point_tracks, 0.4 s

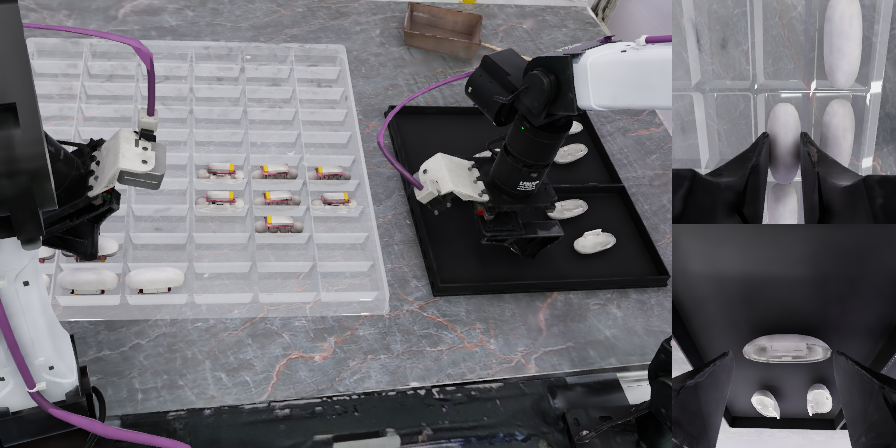R 224 5 928, -16 63 76, -18 -78 60, 76. L -265 18 804, 44 52 73, 12 77 -62, 22. Camera 713, 16 -62 -77
0: (551.0, 162.1, 0.836)
1: (527.3, 259.0, 0.899)
2: (502.4, 199.4, 0.957)
10: (8.6, 177.9, 0.716)
11: (91.2, 255.7, 0.791)
12: (94.3, 225.0, 0.817)

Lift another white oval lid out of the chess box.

0: (545.6, 165.0, 0.844)
1: (524.2, 262.3, 0.904)
2: (499.6, 203.9, 0.964)
10: (10.7, 178.1, 0.717)
11: (93.6, 247.9, 0.799)
12: (95.2, 233.4, 0.811)
